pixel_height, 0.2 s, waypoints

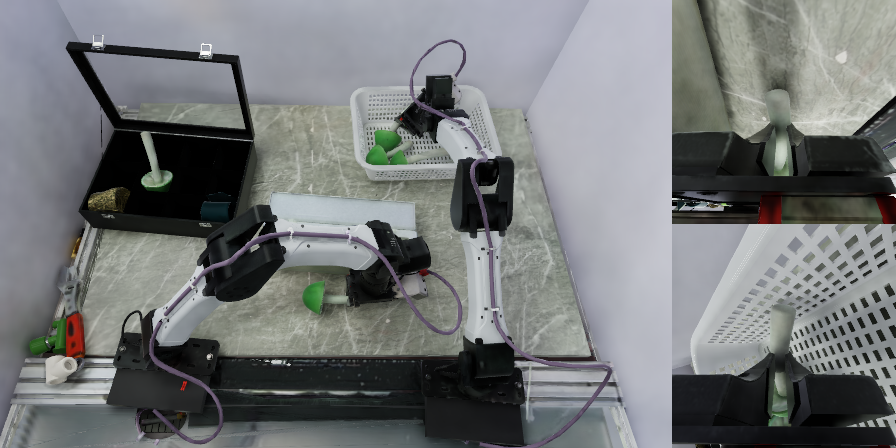R 195 883 828, -18 63 76, 69 63 -35, 11. L 60 919 337, 0 100 0, 12 0 -99, 12. Camera 939, 2 87 50, 100 -2 0

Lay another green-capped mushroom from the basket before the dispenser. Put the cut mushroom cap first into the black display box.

R403116075496500500489 L348294058499500505488
